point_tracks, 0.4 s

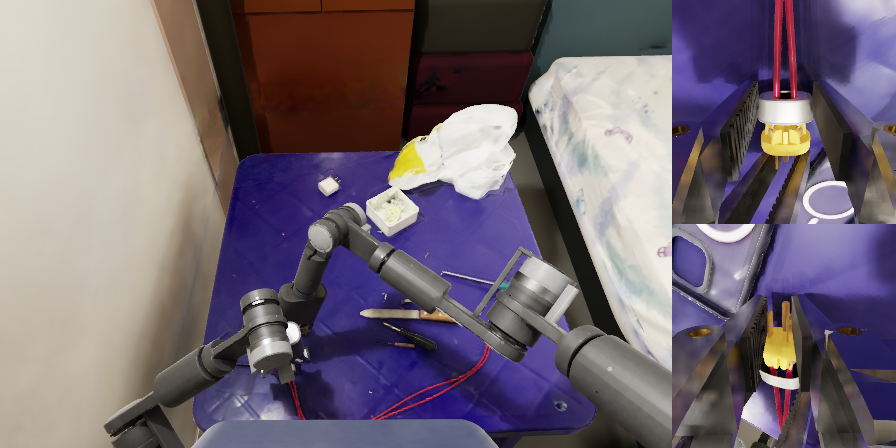R -113 267 975, -27 74 62, 90 -4 44, 15. L -99 306 948, 4 57 82, -95 28 -14, 34. Camera 957, -3 -62 -79
0: (295.6, 314.4, 0.901)
1: (275.6, 350.1, 0.968)
2: (290.9, 347.6, 0.983)
10: (280.3, 352.0, 0.849)
11: (275.7, 375.6, 0.944)
12: (300.9, 367.2, 0.952)

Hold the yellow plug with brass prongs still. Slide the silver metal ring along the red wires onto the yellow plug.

0: (295.2, 315.3, 0.900)
1: (278.5, 350.5, 0.970)
2: (287.4, 349.0, 0.979)
10: (278.8, 348.4, 0.853)
11: (282.4, 368.7, 0.951)
12: (291.7, 365.7, 0.954)
